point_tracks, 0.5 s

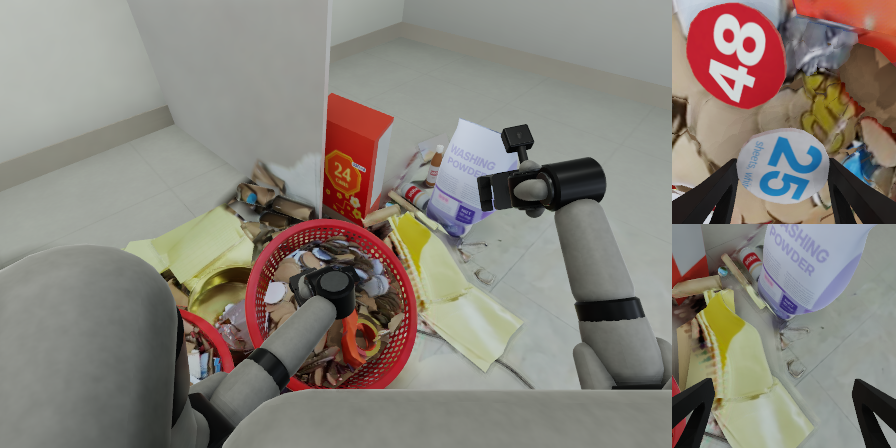R 347 -72 679, 14 -8 99, 97 -17 -15, 89. L -61 194 774, -12 56 82, 46 76 -45, 56. Base. Camera 914, 0 -70 -72
0: (531.8, 187.0, 0.561)
1: (477.9, 193.7, 0.687)
2: (534.0, 183.9, 0.671)
10: (313.3, 286.3, 0.676)
11: (317.1, 321.7, 0.757)
12: (303.2, 293.2, 0.791)
base: (0.000, 0.000, 0.000)

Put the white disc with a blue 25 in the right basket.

0: (531.7, 187.1, 0.561)
1: (478.0, 193.7, 0.688)
2: (533.7, 184.0, 0.672)
10: (315.0, 285.6, 0.676)
11: (318.3, 319.7, 0.759)
12: (305.5, 293.4, 0.791)
